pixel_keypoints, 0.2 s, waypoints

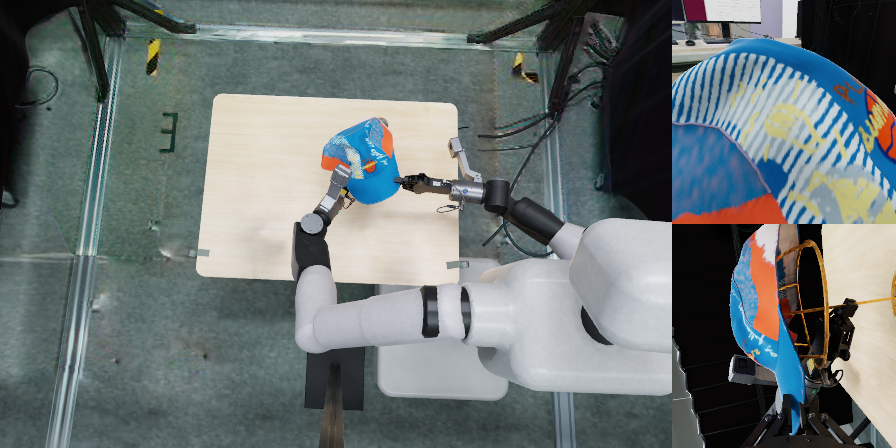R 164 -113 1159, -98 -14 12, 7 32 94, 7. L 70 -172 1270, 51 -72 48, 85 52 -11, 4. Camera 1330, 0 -20 -98

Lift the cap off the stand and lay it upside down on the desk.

R607445499562434503561438497 L503454500526414500521410499
